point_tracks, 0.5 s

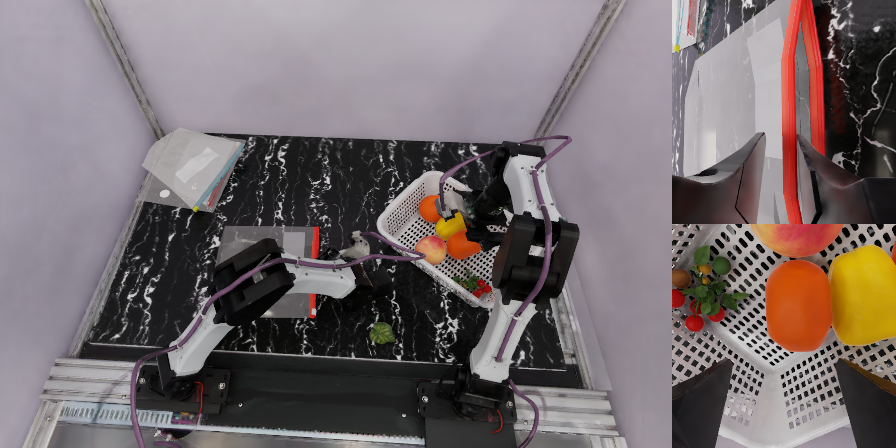R 342 19 996, -26 57 78, -11 -82 56, 84. L -60 107 1041, -40 -45 80, 69 42 58, 25. Camera 967, 0 -55 -83
0: (507.5, 201.3, 0.902)
1: (485.5, 250.4, 0.967)
2: (472.2, 214.6, 1.025)
10: (330.7, 294.5, 0.946)
11: (318.6, 269.7, 1.055)
12: (305.4, 263.2, 1.028)

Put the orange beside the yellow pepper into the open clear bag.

0: (507.5, 201.4, 0.902)
1: (485.5, 250.5, 0.967)
2: (472.2, 214.7, 1.025)
10: (335.8, 294.7, 0.952)
11: (319.5, 268.0, 1.053)
12: (313.7, 265.3, 1.042)
